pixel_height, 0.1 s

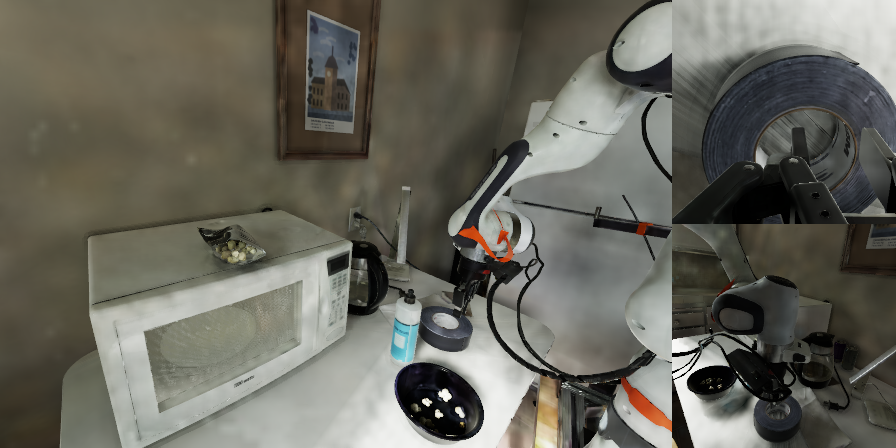R 385 467 695, -10 99 -4, -70 -10 -71, 36. Camera 573, 2 30 95, 100 -5 0

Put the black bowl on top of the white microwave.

R462321109495502503499
